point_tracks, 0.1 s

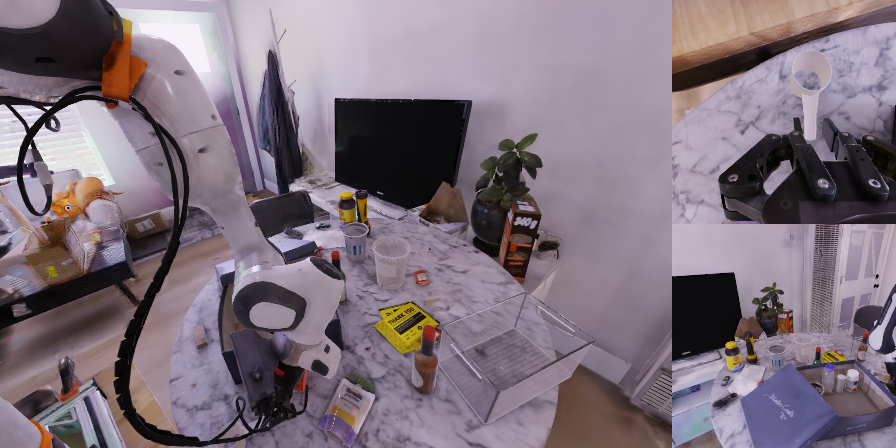R -144 385 533, -37 91 20, -51 -38 77, 30. Camera 617, -8 -87 -48
0: (283.8, 369.4, 0.509)
1: (267.8, 429.5, 0.514)
2: (260.2, 405.9, 0.552)

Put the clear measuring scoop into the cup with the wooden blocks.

0: (282.9, 371.8, 0.508)
1: (267.2, 431.7, 0.514)
2: (259.9, 407.7, 0.553)
